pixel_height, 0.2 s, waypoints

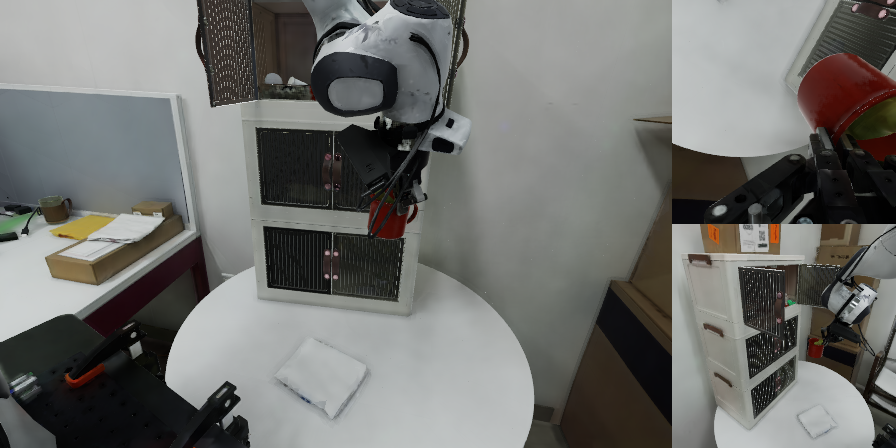R 132 220 599, 12 89 43, -33 -37 87, 7. Camera 624, 1 40 92, 100 -2 0

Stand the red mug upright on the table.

R408227366495501497493
